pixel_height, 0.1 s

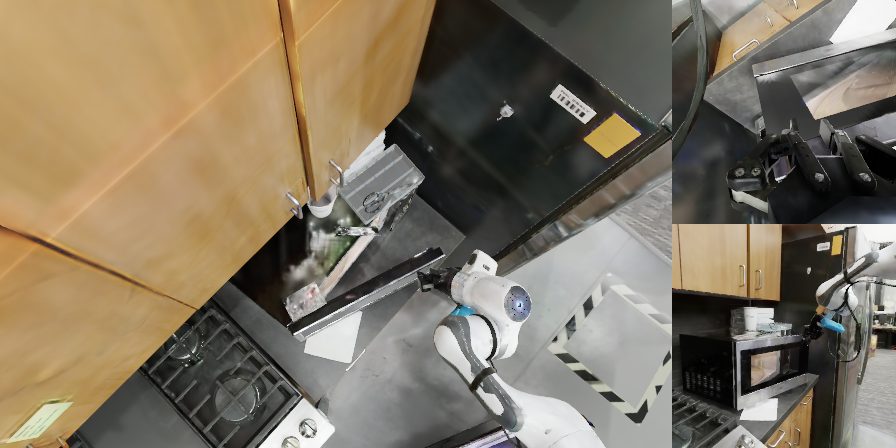R 234 1318 241, -36 87 33, -91 -26 -31, 36. Camera 1589, 0 96 28, 100 0 0

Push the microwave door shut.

R418256272497518511500
